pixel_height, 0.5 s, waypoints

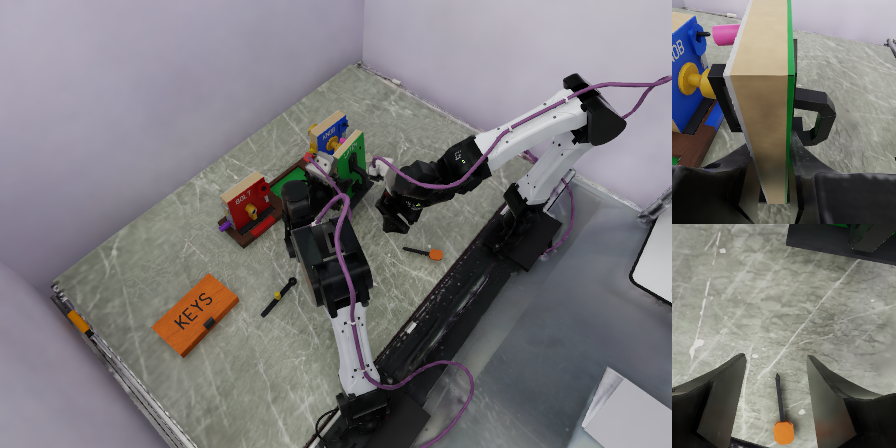R 130 835 554, -61 75 25, 41 2 91, 54. L 23 806 650, 57 0 82, 81 -13 -57, 20. Camera 939, 0 84 54, 100 0 0

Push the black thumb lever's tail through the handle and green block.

R423238079498495492499 L365198107507506517480
